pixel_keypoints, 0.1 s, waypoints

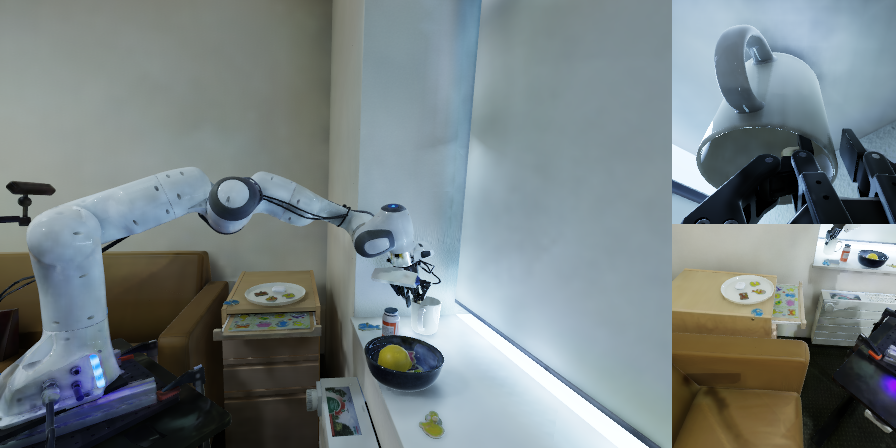R 248 258 1067, 25 89 38, -77 -6 64, 28. Camera 506, 0 -99 -13

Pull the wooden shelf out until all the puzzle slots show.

R568564492580613495569609490
